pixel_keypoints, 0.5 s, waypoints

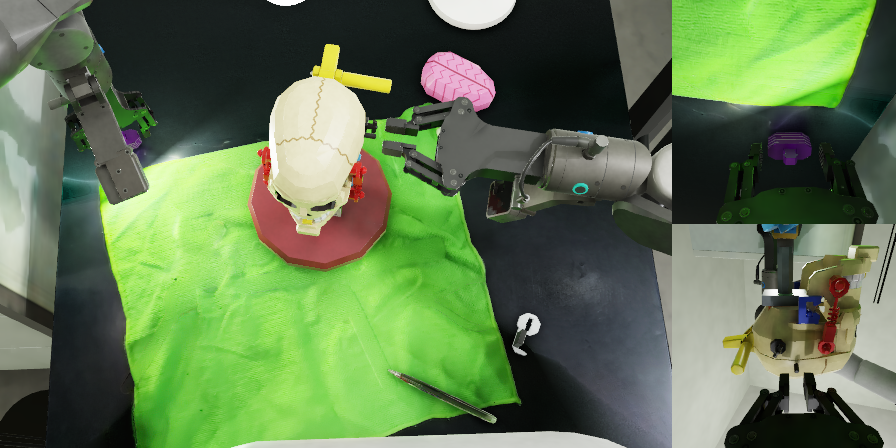R 54 -81 723, -99 -16 5, -16 96 -24, 14. L -262 -105 939, -2 31 95, -93 35 -13, 54. Camera 891, 0 -31 -95

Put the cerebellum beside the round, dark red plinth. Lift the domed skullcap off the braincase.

R669400503544349502539393504 L263312519262393517316365516
